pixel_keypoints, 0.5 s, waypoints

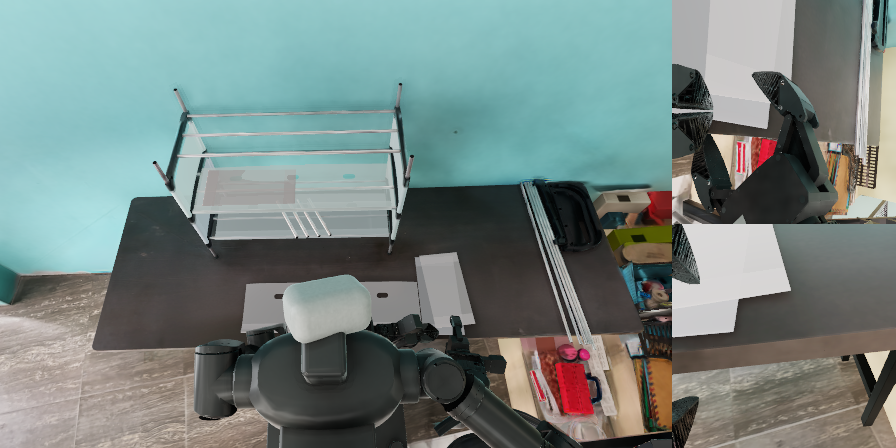R 394 367 1383, 9 -22 97, -8 97 23, 92. L 336 366 1336, 86 11 50, 18 85 -49, 0. Camera 1360, -2 -50 -87

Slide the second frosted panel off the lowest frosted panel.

R630682501626637502621676500 L571664502599667503597658503
